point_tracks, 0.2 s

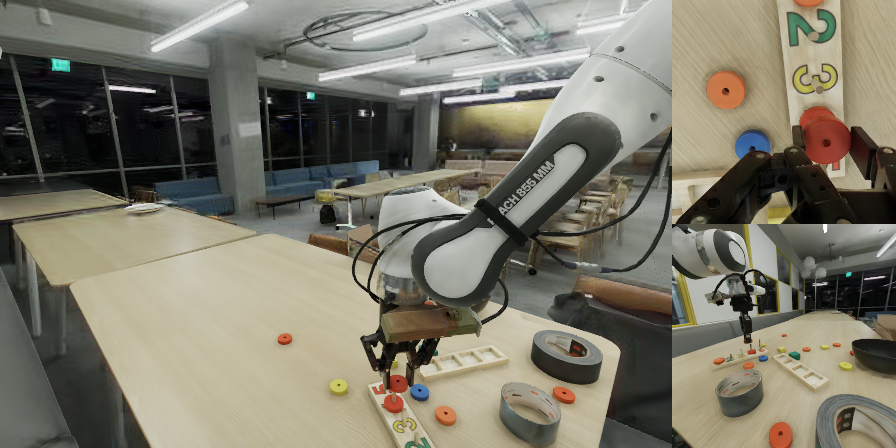R 112 281 588, 1 97 24, -99 5 -16, 36. Camera 500, -2 -97 -25
0: (400.5, 319.8, 0.559)
1: (412.8, 377.7, 0.592)
2: (383.2, 381.7, 0.583)

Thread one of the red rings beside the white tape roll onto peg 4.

0: (397.3, 319.5, 0.566)
1: (400.7, 377.5, 0.598)
2: (390.0, 378.9, 0.595)
